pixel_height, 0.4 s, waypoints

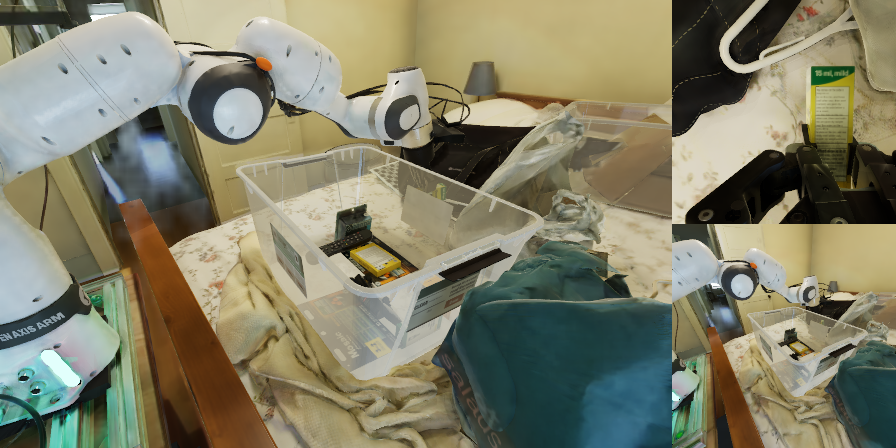R 239 416 863, 26 96 10, 21 4 -98, 21. Camera 544, -2 50 86, 100 4 0

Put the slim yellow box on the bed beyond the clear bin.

R424194128500500501479
